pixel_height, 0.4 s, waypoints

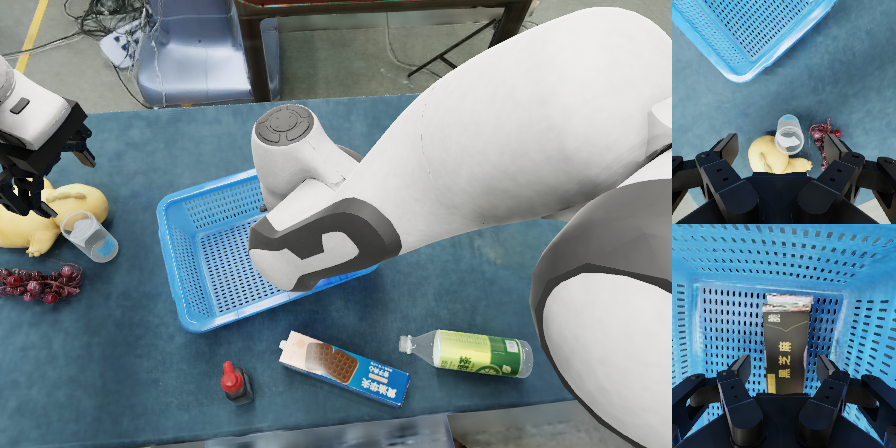R -59 708 333, -1 100 1, 44 1 -90, 67. L -383 529 340, 0 100 0, -34 0 -94, 85. Camera 766, 1 88 47, 100 -1 0

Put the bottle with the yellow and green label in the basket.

R317226170487518497506
